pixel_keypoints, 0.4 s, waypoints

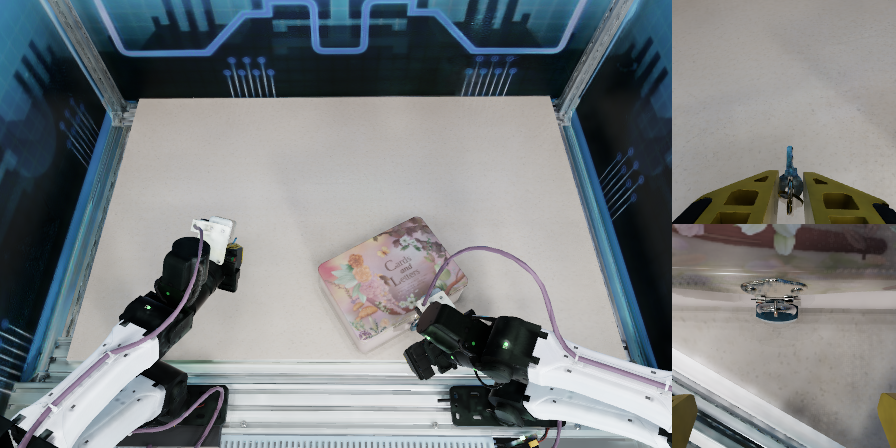R 189 221 921, -19 14 97, 86 -46 23, 92. L -203 46 940, 23 -43 88, 96 23 -13, 12. Camera 967, -1 -50 -86

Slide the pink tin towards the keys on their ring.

R626684503571695500621648504 L365585500399538501390534499
